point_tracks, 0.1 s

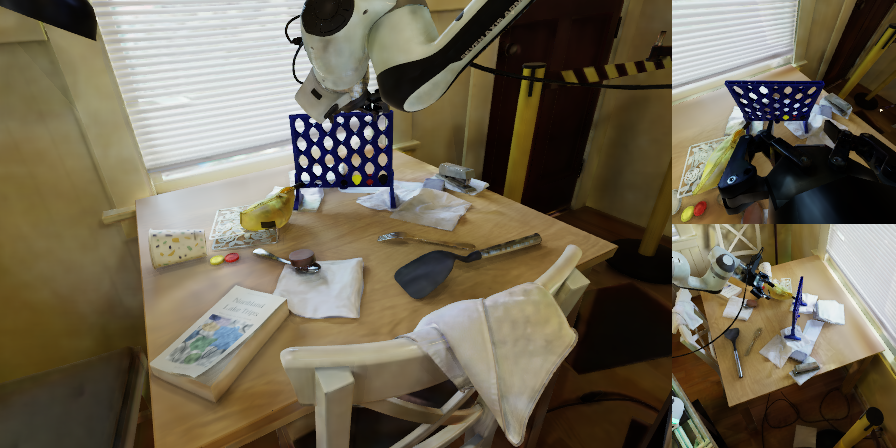R 38 -227 805, 14 11 98, 99 -1 -14, 89. Camera 459, -7 -87 -48
0: (347.6, 92.4, 0.687)
1: (328.6, 119.5, 0.812)
2: (379.1, 116.8, 0.797)

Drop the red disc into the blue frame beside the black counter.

done
